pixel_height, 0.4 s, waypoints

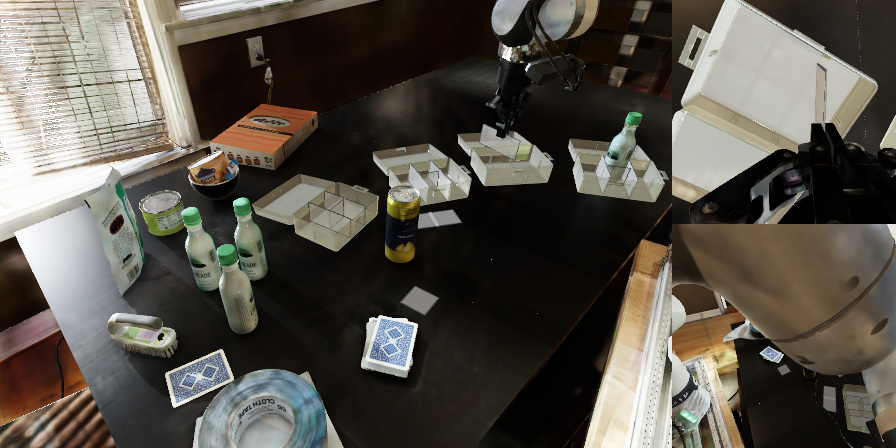R 375 429 911, 0 100 0, -84 -1 -54, 5. Camera 546, -2 60 80, 100 3 0

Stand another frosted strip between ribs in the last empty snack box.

R506133114500500497495
